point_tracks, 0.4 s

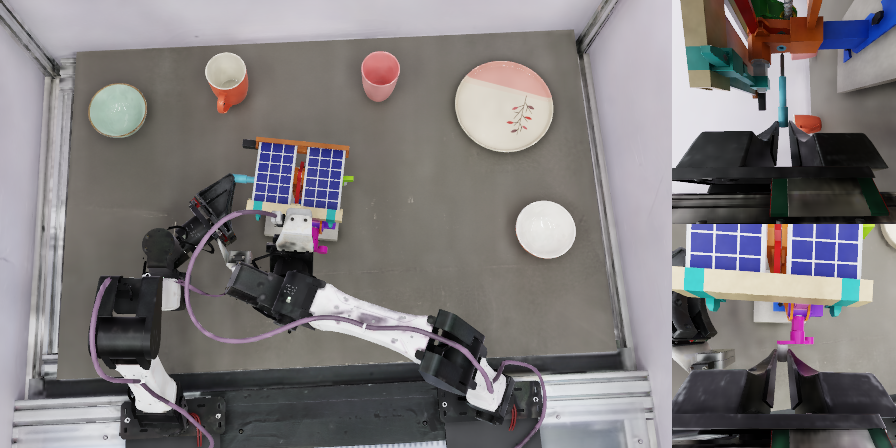R -72 57 1319, 7 -56 83, 100 7 -4, 14. L -199 -77 1366, 77 -62 16, 0 25 97, 15. Camera 1441, 0 -26 -97
0: (289.0, 297.3, 1.220)
1: (287.7, 254.6, 1.320)
2: (306.3, 255.9, 1.319)
10: (180.6, 222.9, 1.347)
11: (232.4, 186.4, 1.383)
12: (229.9, 180.9, 1.350)

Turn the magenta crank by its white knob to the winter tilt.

0: (299.7, 295.4, 1.208)
1: (301.8, 252.2, 1.307)
2: (312.7, 252.9, 1.306)
10: (180.6, 223.0, 1.347)
11: (231.9, 185.4, 1.376)
12: (230.4, 182.2, 1.357)
